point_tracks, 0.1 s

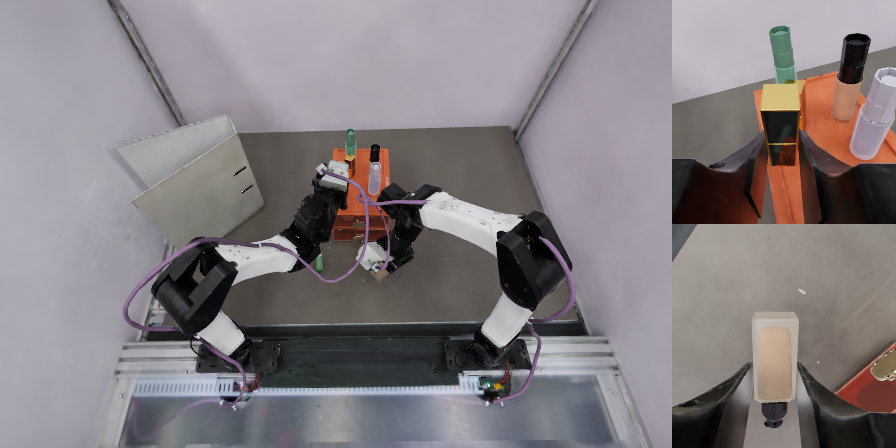R 133 107 911, -37 70 61, -66 -66 37, 32. L 7 -120 875, 26 -85 46, 96 25 -8, 22. Camera 924, -4 -51 -86
0: (409.5, 233.3, 0.839)
1: (393.9, 271.9, 0.902)
2: (379.7, 257.9, 0.921)
10: (325.4, 216.1, 0.820)
11: (346.7, 178.2, 0.874)
12: (330.5, 174.1, 0.877)

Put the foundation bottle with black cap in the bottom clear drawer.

0: (423.6, 223.6, 0.799)
1: (400.0, 257.9, 0.873)
2: (395.0, 251.8, 0.881)
10: (330.2, 213.3, 0.824)
11: (348.0, 175.0, 0.878)
12: (340.4, 173.1, 0.880)
